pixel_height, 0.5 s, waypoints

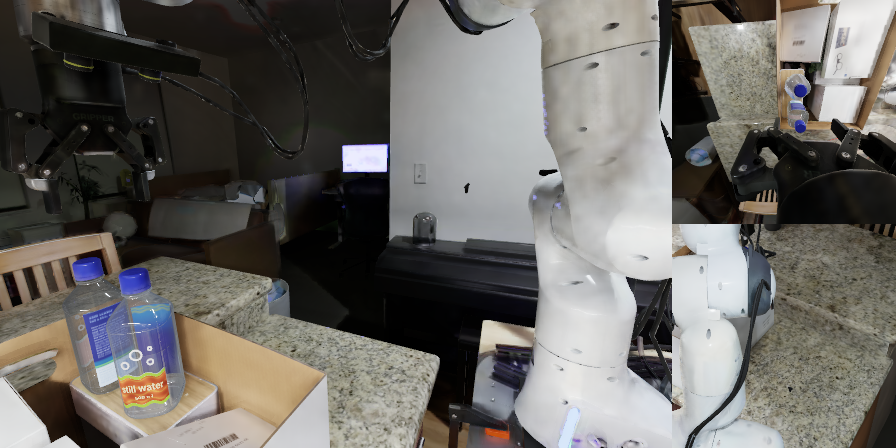R -275 66 381, -3 100 1, -52 -1 -86, 88. Camera 489, -1 24 97, 100 3 0

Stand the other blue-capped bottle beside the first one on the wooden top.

R100209422499496497500
